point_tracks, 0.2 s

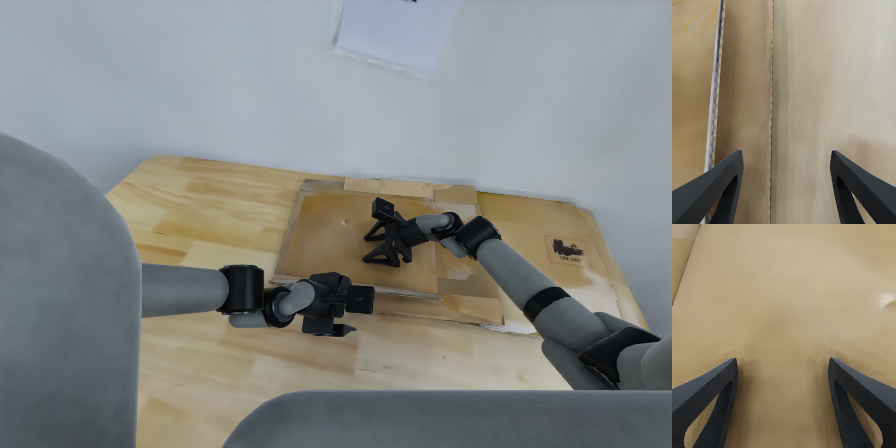R 74 56 755, -80 34 50, 11 -73 68, 59. L 29 167 624, 64 38 67, -12 91 -40, 55. Base. Camera 611, 1 -69 -72
0: (417.0, 231.0, 0.695)
1: (367.8, 262.4, 0.728)
2: (369.4, 235.4, 0.782)
10: (306.9, 298.0, 0.544)
11: (349.5, 333.5, 0.609)
12: (353.4, 293.0, 0.639)
base: (0.000, 0.000, 0.000)

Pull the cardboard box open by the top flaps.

0: (417.0, 237.6, 0.700)
1: (368.5, 269.4, 0.732)
2: (370.3, 242.3, 0.788)
10: (304.8, 300.4, 0.535)
11: (348.0, 340.3, 0.597)
12: (352.7, 290.9, 0.633)
